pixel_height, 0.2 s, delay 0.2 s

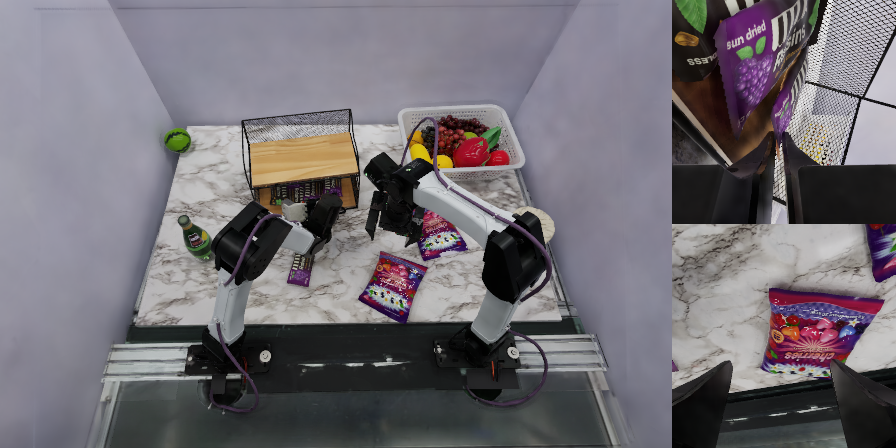R 140 832 449, 3 99 16, 97 1 -23, 80. L -10 914 630, -4 42 91, -4 -91 42, 6. Camera 954, 0 86 51, 100 0 0

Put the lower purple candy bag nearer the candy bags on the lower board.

R390237122500500500501 L334198048508501502494
